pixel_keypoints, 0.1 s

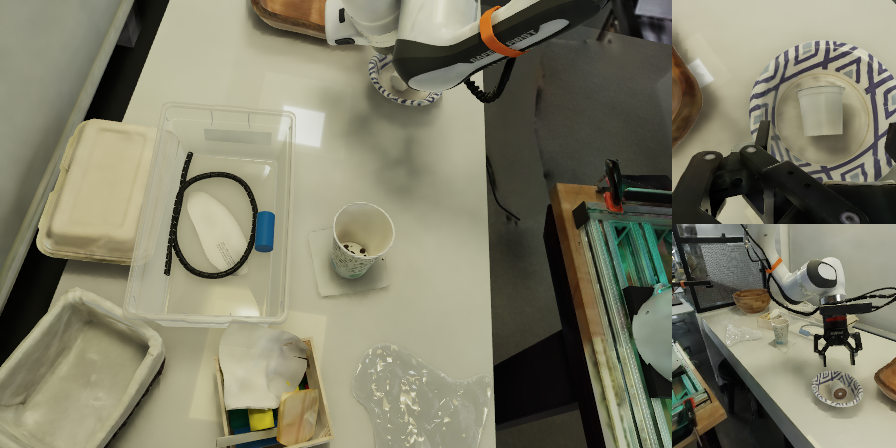R 115 -301 931, 25 3 97, 70 68 -20, 83. Camera 751, 15 -46 -88

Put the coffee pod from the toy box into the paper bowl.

R566169422551191435598247430
